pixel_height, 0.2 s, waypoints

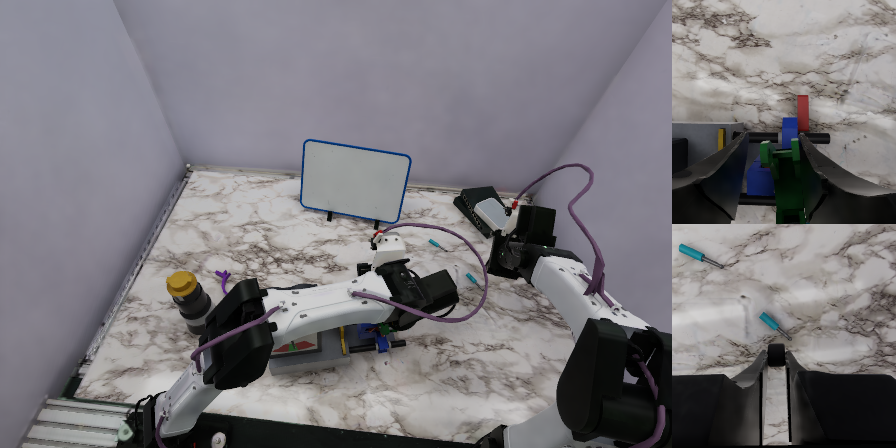R 396 697 447, 13 77 62, 98 0 -21, 15. L 99 682 369, -16 62 77, 99 6 15, 44. Camera 810, 2 78 63, 100 -3 0

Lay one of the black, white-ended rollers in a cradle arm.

R493266113500500500485 L376291128498500494499
